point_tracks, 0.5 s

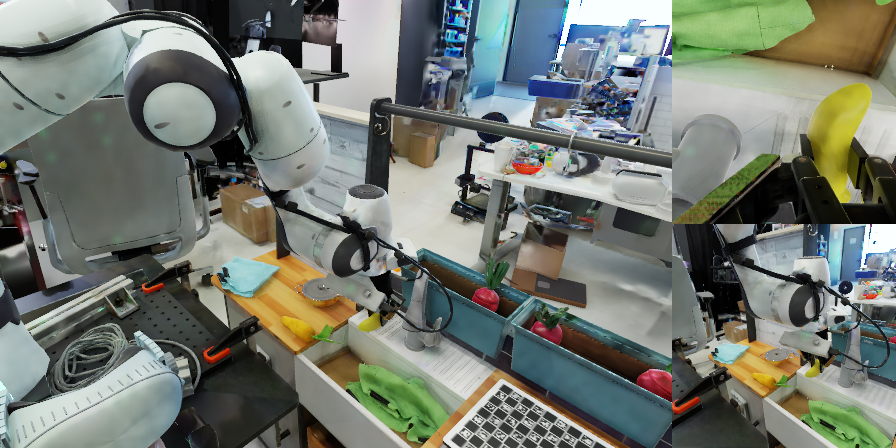R 96 216 958, 12 81 58, -78 -28 56, 25. Camera 663, 0 -89 -45
0: (374.4, 279.6, 0.889)
1: (386.1, 321.7, 0.946)
2: (369.8, 313.8, 0.970)

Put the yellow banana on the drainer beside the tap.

0: (378.1, 284.0, 0.907)
1: (385.0, 322.0, 0.973)
2: (377.8, 318.6, 0.984)
